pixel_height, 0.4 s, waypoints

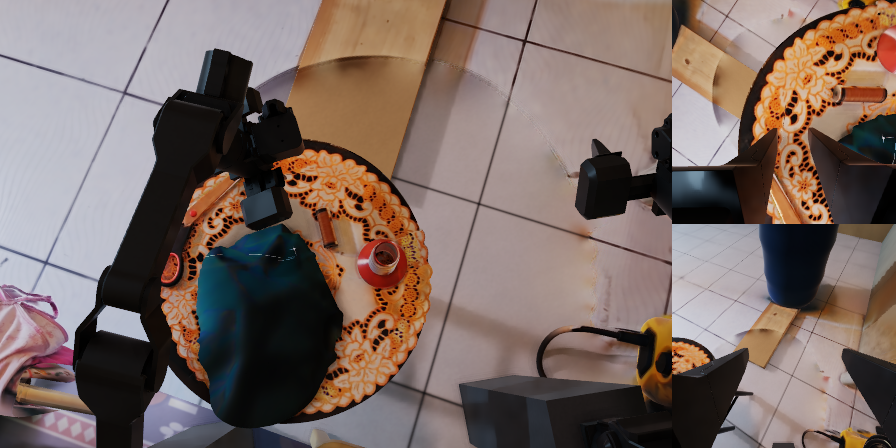R 327 650 230, -11 66 75, 99 -2 16, 86. L -85 870 269, 38 92 9, 27 -2 -96, 27. Camera 941, 0 98 21, 100 0 0

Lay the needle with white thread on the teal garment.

L288170028500500501487
